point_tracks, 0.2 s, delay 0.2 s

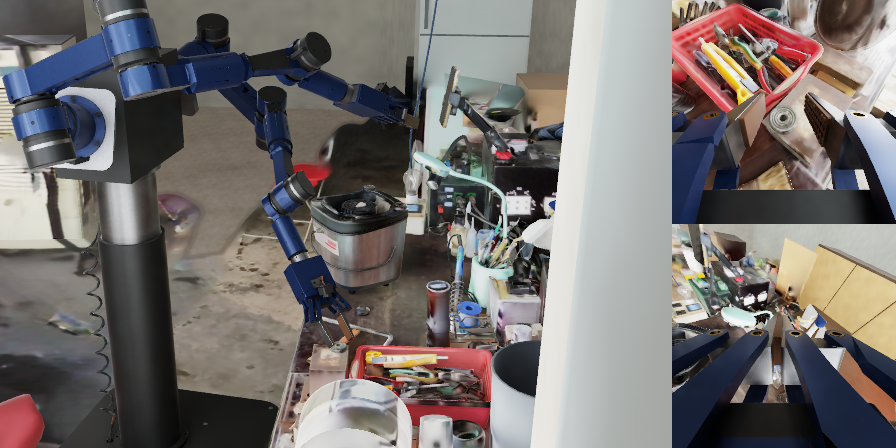R 161 -217 1781, 77 24 59, 60 5 -80, 0. L 6 237 1747, 44 84 -31, -81 22 -55, 41. Camera 969, 0 -93 -37
0: (369.5, 104.1, 1.710)
1: (408.4, 122.5, 1.789)
2: (414.7, 122.0, 1.773)
10: (314.3, 287.6, 1.784)
11: (327.2, 341.8, 1.730)
12: (350.8, 333.1, 1.764)

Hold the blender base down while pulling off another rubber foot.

0: (370.0, 103.0, 1.709)
1: (409.0, 121.5, 1.788)
2: (415.3, 121.1, 1.772)
10: (315.9, 285.4, 1.779)
11: (329.2, 339.4, 1.724)
12: (353.1, 330.5, 1.758)
